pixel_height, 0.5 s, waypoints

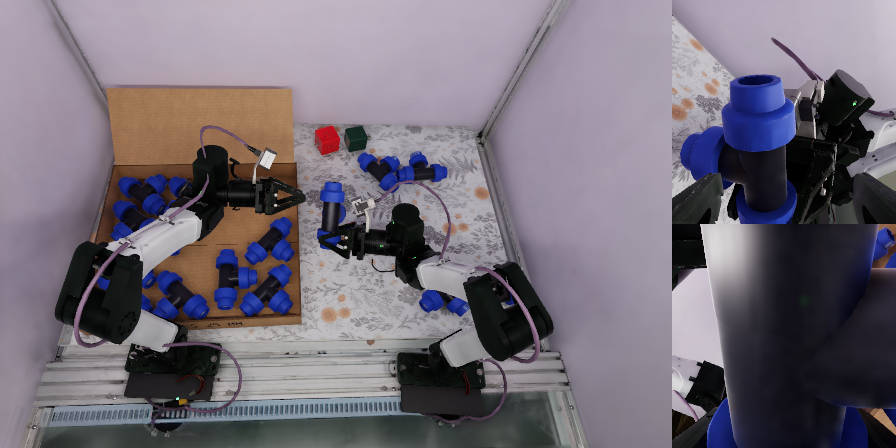R 38 808 428, -97 16 16, 22 74 63, 55. L -29 724 481, 99 11 7, 13 -75 -65, 63. Camera 989, 6 87 50, 100 -7 0

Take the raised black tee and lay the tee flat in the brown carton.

R326244206512488513485 L297201276509512491499
